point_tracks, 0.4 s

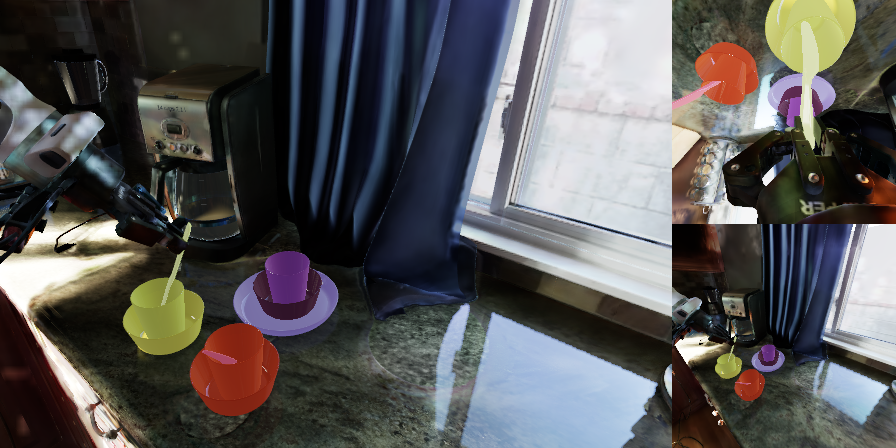R -234 24 607, 61 59 53, -32 -42 85, 20. Camera 481, 1 -88 -47
0: (103.4, 188.9, 0.544)
1: (177.3, 247.0, 0.590)
2: (177.4, 234.6, 0.624)

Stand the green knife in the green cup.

0: (106.0, 204.2, 0.554)
1: (178.8, 255.6, 0.612)
2: (178.5, 249.0, 0.628)
